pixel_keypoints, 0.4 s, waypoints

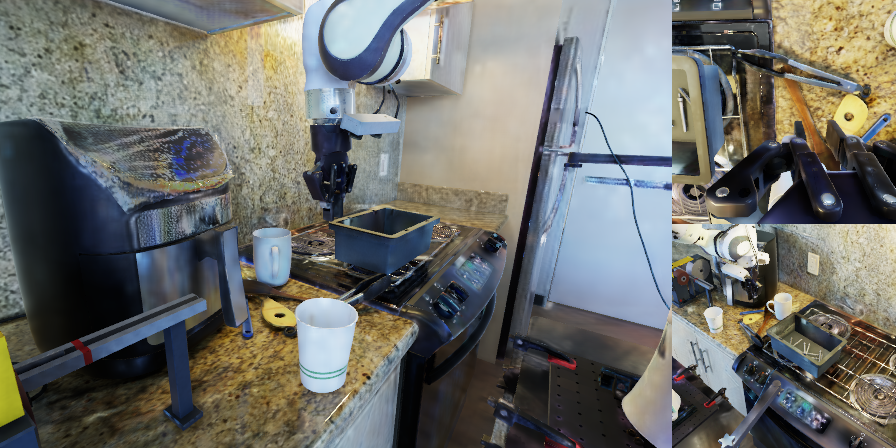R -5 -22 629, 2 96 30, -60 25 -76, 23. Camera 319, 3 -97 -25

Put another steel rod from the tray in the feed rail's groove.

R530384753532458729523461739
